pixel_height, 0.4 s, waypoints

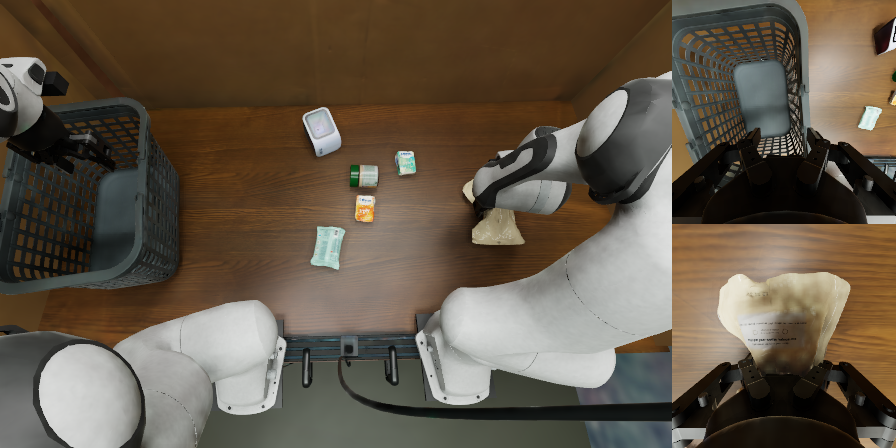R 462 888 352, 6 99 -12, 100 -5 5, 71. L -478 552 313, 0 100 -1, 100 0 4, 72. Camera 907, 0 94 33, 100 0 0

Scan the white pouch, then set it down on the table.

R492212020500500500514 L089167355500500500499
